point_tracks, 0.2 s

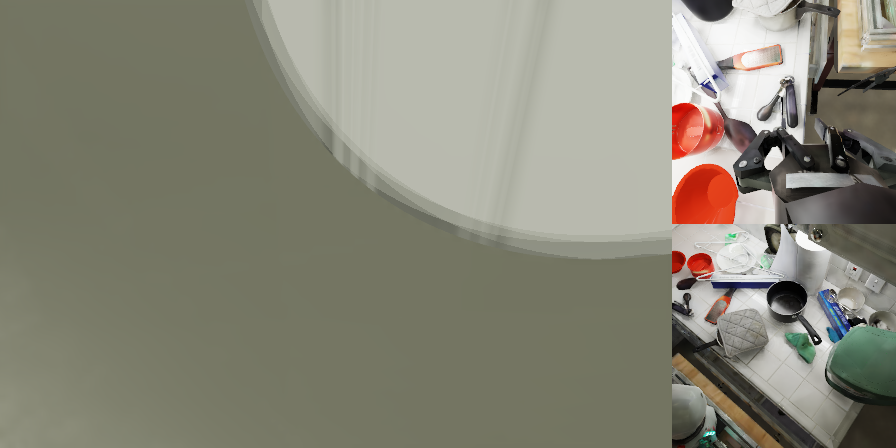R -916 86 1495, 2 43 90, 96 25 -14, 52. Camera 964, 0 -84 -54
0: (12.4, 236.0, 1.386)
1: (26.3, 249.0, 1.500)
2: (46.8, 255.0, 1.490)

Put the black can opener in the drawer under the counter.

0: (9.3, 239.3, 1.384)
1: (22.9, 251.3, 1.497)
2: (44.0, 257.1, 1.489)
